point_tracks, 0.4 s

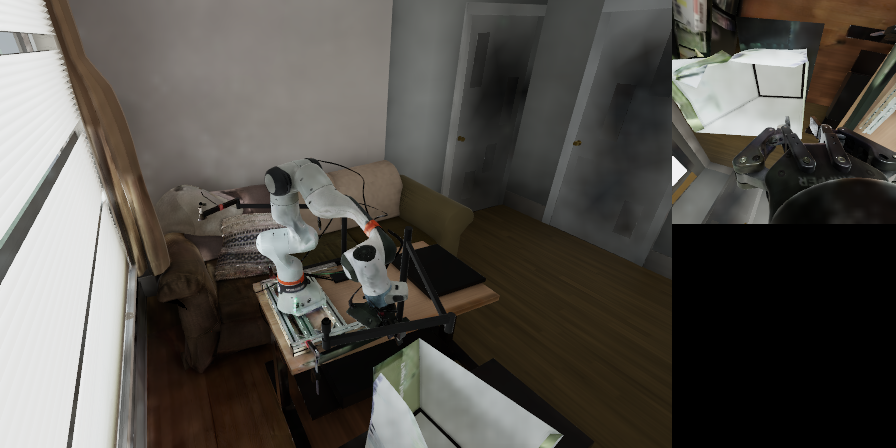R 192 373 1162, 33 85 41, -54 -19 82, 40. Camera 1362, 0 -89 -46
0: (384.9, 310.6, 1.112)
1: (401.2, 342.4, 1.137)
2: (388.7, 334.1, 1.186)

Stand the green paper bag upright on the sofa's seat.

0: (387.8, 310.5, 1.135)
1: (403.1, 340.5, 1.167)
2: (390.4, 331.8, 1.215)
